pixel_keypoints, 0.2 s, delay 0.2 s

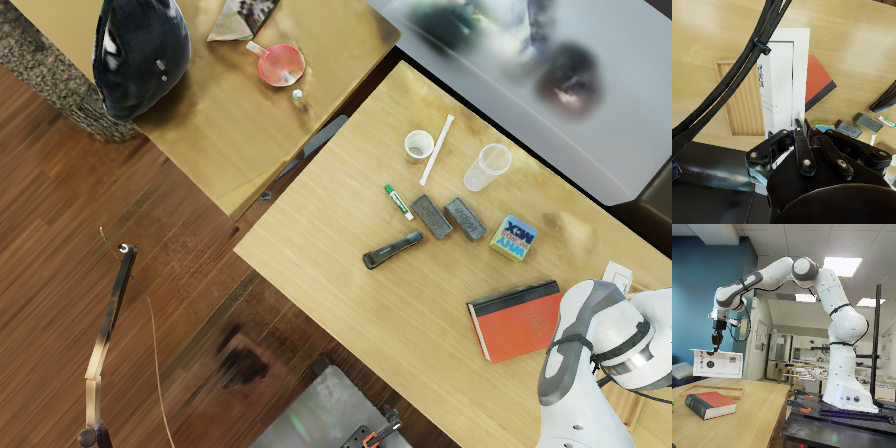R 536 202 1028, 3 21 98, -89 -45 13, 9. Camera 1341, 0 -20 -98

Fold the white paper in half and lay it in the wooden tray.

R822655488789658490780652489
